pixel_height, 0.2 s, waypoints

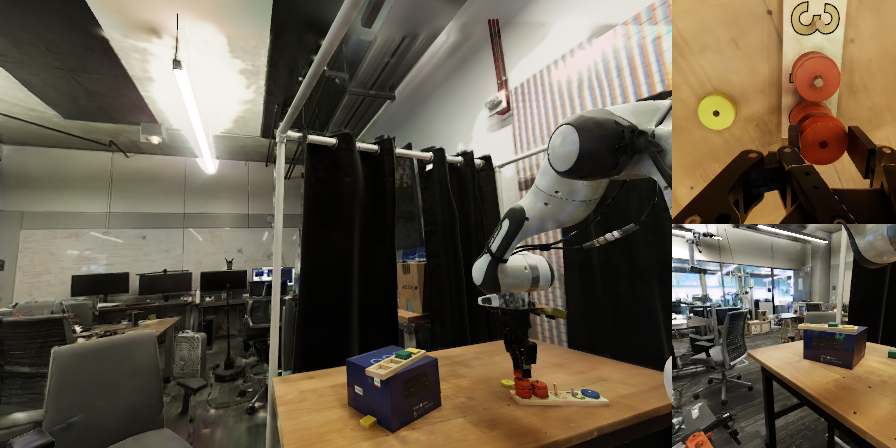R 498 312 800, 0 100 -1, -13 -1 -99, 36. Camera 389, 1 -15 99, 100 5 0

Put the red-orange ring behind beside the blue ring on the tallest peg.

R522370077500500500464
